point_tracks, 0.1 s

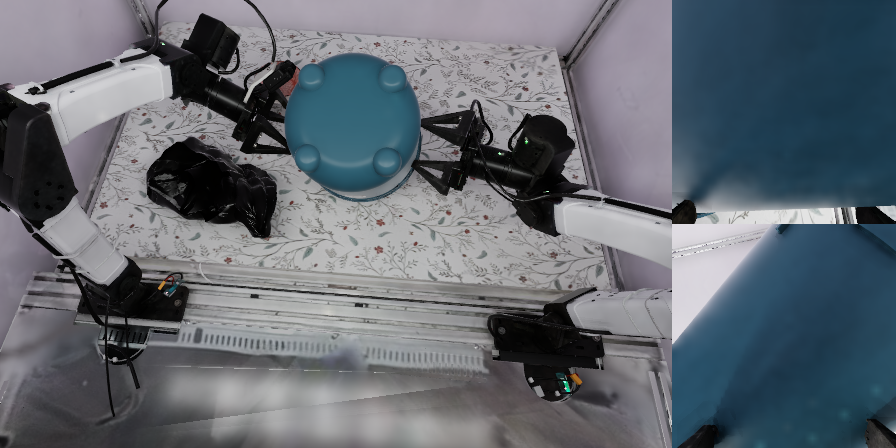R 153 -138 684, -91 -33 26, 2 60 80, 93. L -82 -163 697, 86 41 31, -7 69 -72, 94. Camera 768, 2 -42 -91
0: (492.3, 165.2, 0.653)
1: (428.6, 119.2, 0.638)
2: (418.0, 168.4, 0.729)
10: (226.8, 98.9, 0.660)
11: (285.2, 150.5, 0.656)
12: (294.9, 117.2, 0.738)

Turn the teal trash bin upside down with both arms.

0: (480.3, 169.3, 0.645)
1: (413.0, 128.0, 0.627)
2: (403.5, 183.6, 0.707)
10: (237.8, 101.8, 0.672)
11: (289.2, 148.0, 0.634)
12: (306.6, 129.1, 0.732)
